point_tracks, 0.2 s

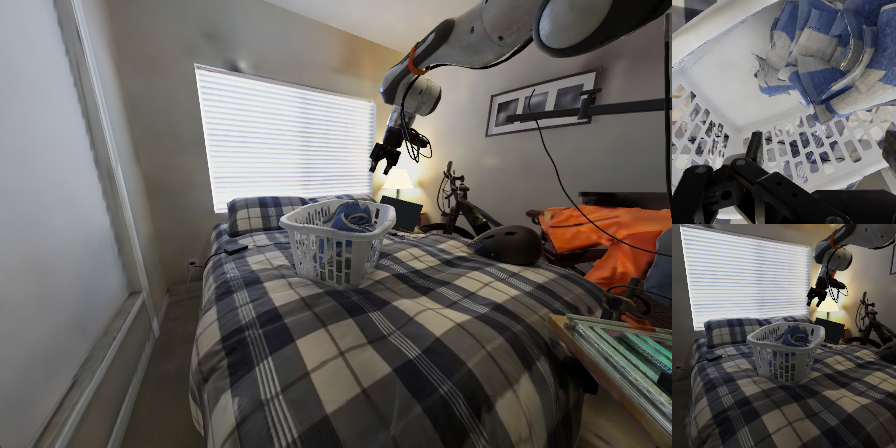R 167 -198 831, -33 86 40, -72 5 -69, 85. Camera 415, 0 -97 -24
0: (391.4, 143.2, 0.783)
1: (385.5, 175.3, 0.868)
2: (370.2, 172.2, 0.795)

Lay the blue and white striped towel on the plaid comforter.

0: (387.8, 145.0, 0.799)
1: (383.6, 175.2, 0.890)
2: (368.7, 174.9, 0.818)
